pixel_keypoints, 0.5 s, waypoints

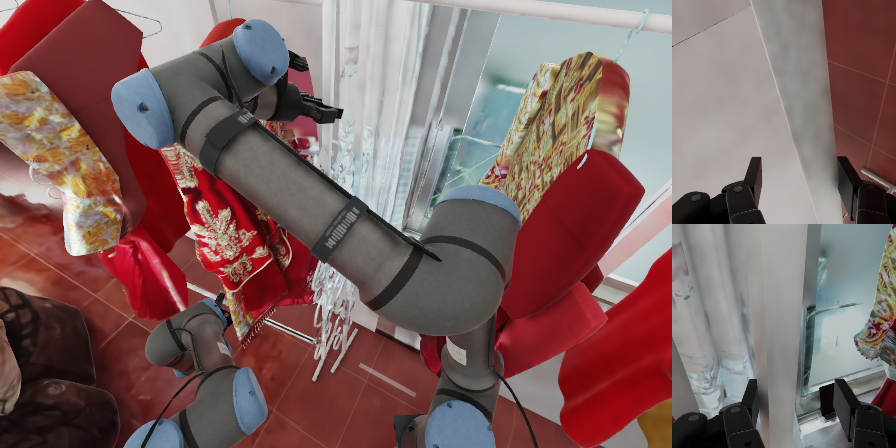R -12 -260 690, 68 -17 71, 66 56 -50, 53. L -582 368 1542, -17 -24 96, -47 87 14, 53. Camera 1960, 1 -68 -74

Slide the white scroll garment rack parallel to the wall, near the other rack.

R453320499485321497504337501 L380626501382615501388599501
